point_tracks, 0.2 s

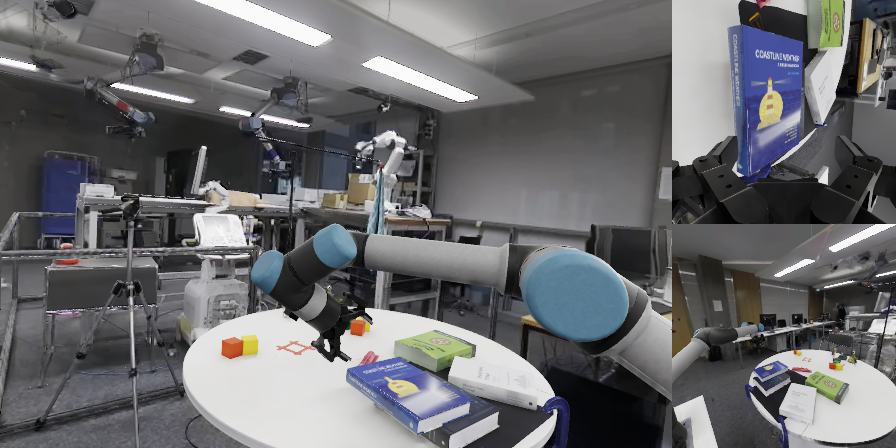R 50 259 872, 62 60 50, 54 -79 28, 85. Camera 530, 7 -100 -6
0: (324.2, 313.1, 0.813)
1: (345.7, 360.1, 0.858)
2: (370.4, 319.2, 0.887)

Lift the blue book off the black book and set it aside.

0: (324.0, 321.6, 0.816)
1: (347.2, 366.6, 0.863)
2: (370.7, 324.9, 0.890)
